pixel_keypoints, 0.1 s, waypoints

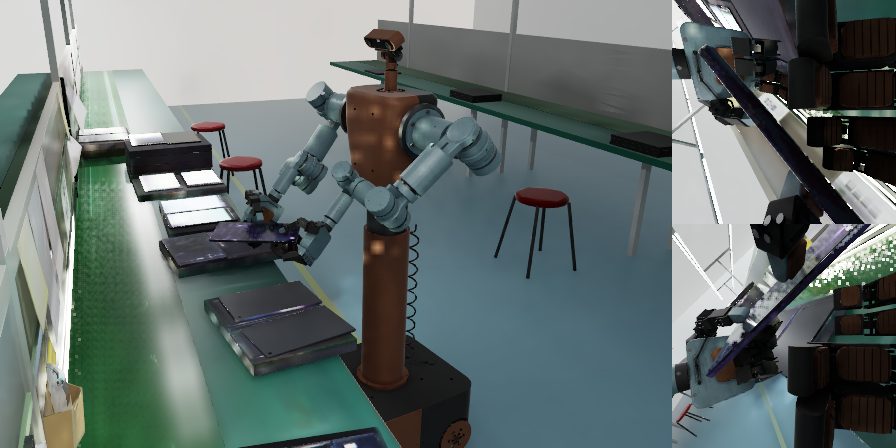R -240 16 1981, 36 31 -88, 24 -94 -24, 48, tips -74 -71 110, -82 -128 117, -60 -142 115, -14 -82 63, 5 -92 53. L -173 37 1901, -86 -43 28, -42 90 12, 8, tips -72 85 98, -72 115 108, -40 99 90, -12 83 62, 8 91 52. Base. Camera 858, 0 -94 -34

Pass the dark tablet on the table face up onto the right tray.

R412493488419525486423498487t500498499i503506498m503507499r500500499l500500500 L476546500441523500443514500t500500500i500501500m500500500l500500501 B500500500
